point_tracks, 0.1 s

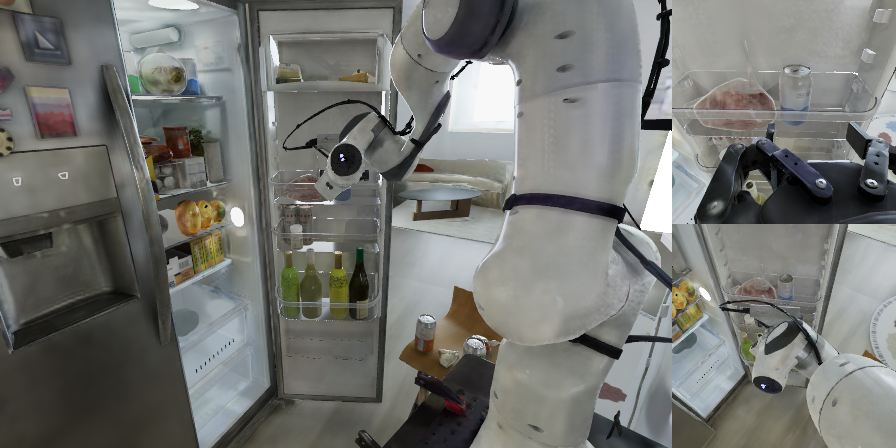R 25 -144 1052, 1 -3 100, 100 0 -1, 83. Camera 1384, 0 -95 -32
0: (344.7, 174.1, 0.932)
1: (327.9, 178.6, 1.052)
2: (360.3, 178.7, 1.052)

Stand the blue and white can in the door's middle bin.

0: (344.5, 173.8, 0.934)
1: (327.6, 178.3, 1.055)
2: (360.1, 178.4, 1.054)
